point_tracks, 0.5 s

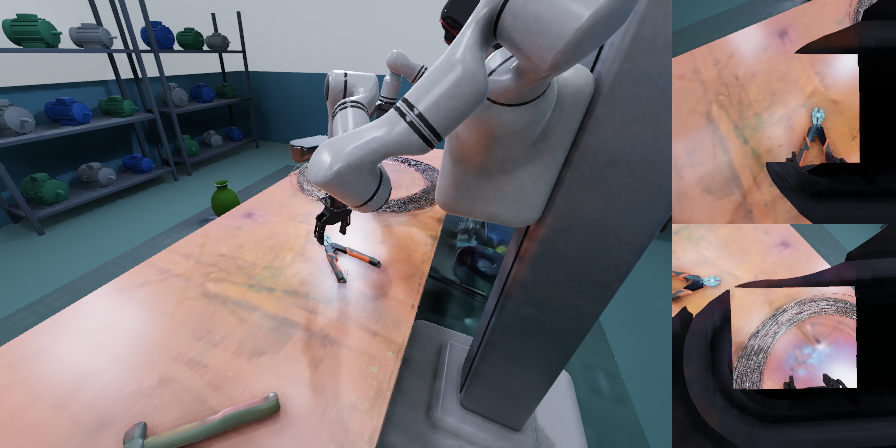R 138 -242 1062, -16 81 57, -40 -58 71, 62. L -9 24 690, -9 79 60, 78 -32 54, 62. Camera 472, 0 -86 -52
0: (381.0, 127.2, 0.994)
1: (378.6, 164.0, 1.033)
2: (367.7, 154.9, 1.091)
10: (336.6, 191.3, 0.618)
11: (344.9, 228.2, 0.712)
12: (318.6, 239.7, 0.668)

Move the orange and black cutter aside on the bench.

10: (341.2, 185.6, 0.638)
11: (349.8, 222.7, 0.731)
12: (322.7, 232.1, 0.691)
